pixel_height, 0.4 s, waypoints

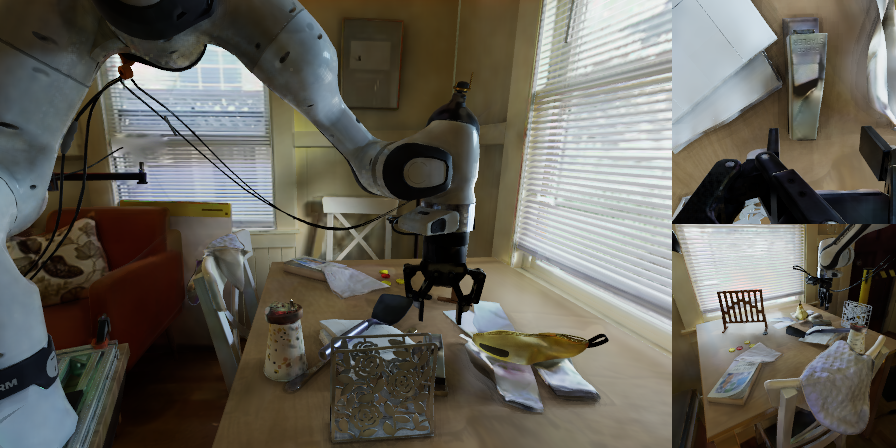R 193 299 563, 0 100 -1, 98 0 -20, 62. Camera 424, 0 21 98, 100 -1 0

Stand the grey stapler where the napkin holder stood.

R434375013500497500493
